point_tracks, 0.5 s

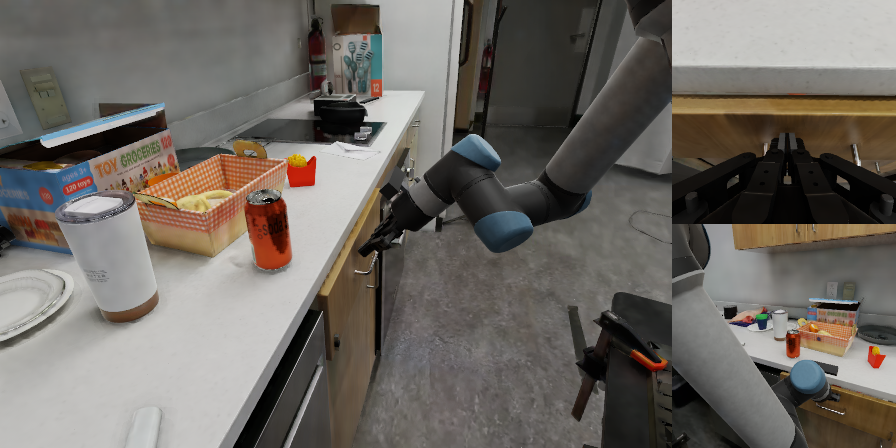R 65 49 800, -62 59 53, 28 -46 84, 1. Camera 359, -4 -88 -47
0: (408.9, 213.0, 0.737)
1: (366.5, 250.5, 0.791)
2: (368.6, 245.3, 0.809)

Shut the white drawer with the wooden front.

0: (398.7, 212.5, 0.743)
1: (357.3, 249.6, 0.797)
2: (359.5, 244.7, 0.814)
